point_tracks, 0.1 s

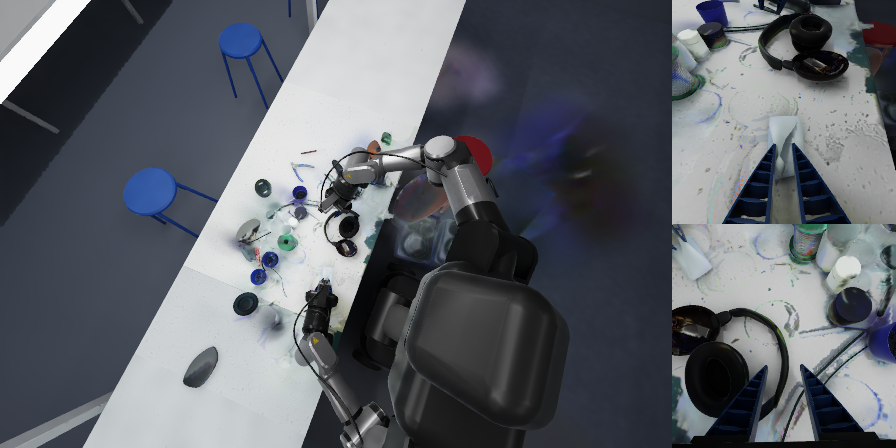R -15 -50 1031, -30 52 80, -71 -68 18, 39. L -42 233 998, 12 -61 78, 99 15 -4, 18. Camera 1053, 0 -24 -97
0: (341.4, 194.4, 0.935)
1: (337.5, 216.8, 1.026)
2: (327.5, 207.3, 1.036)
10: (320.5, 307.4, 0.904)
11: (330.3, 282.2, 0.997)
12: (321.0, 280.7, 0.999)

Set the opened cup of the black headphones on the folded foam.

0: (341.5, 194.4, 0.935)
1: (337.4, 216.8, 1.026)
2: (327.5, 207.4, 1.036)
10: (320.7, 306.1, 0.907)
11: (329.9, 281.2, 1.000)
12: (321.8, 279.8, 1.002)
